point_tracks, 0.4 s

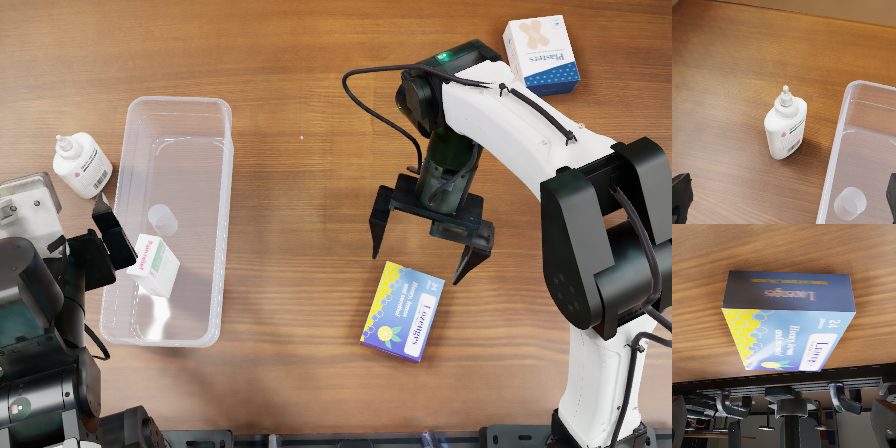R 98 44 842, -20 79 58, 95 30 -8, 94. L -292 -7 736, -26 -64 73, 96 -27 10, 95. Camera 904, 1 -31 -95
0: (446.5, 177.3, 0.773)
1: (372.3, 246.3, 0.847)
2: (463.7, 274.8, 0.838)
10: (53.2, 299.2, 0.649)
11: (111.1, 202.6, 0.742)
12: (1.8, 232.3, 0.730)

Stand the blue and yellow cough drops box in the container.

0: (448.8, 178.9, 0.778)
1: (373.0, 247.3, 0.850)
2: (464.8, 277.9, 0.840)
10: (53.2, 299.1, 0.649)
11: (111.5, 202.5, 0.742)
12: (1.5, 232.4, 0.730)
